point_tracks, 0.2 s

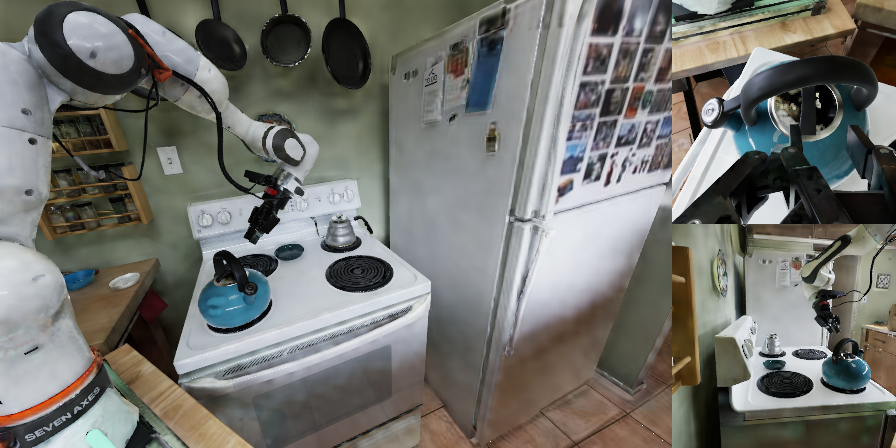R -249 41 737, -50 86 -13, -62 -25 74, 39. Camera 502, -8 -93 -37
0: (272.7, 203.2, 0.753)
1: (255.0, 240.8, 0.715)
2: (247.4, 235.0, 0.759)

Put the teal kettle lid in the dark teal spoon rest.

0: (272.4, 204.2, 0.753)
1: (254.6, 241.9, 0.715)
2: (247.1, 236.1, 0.759)
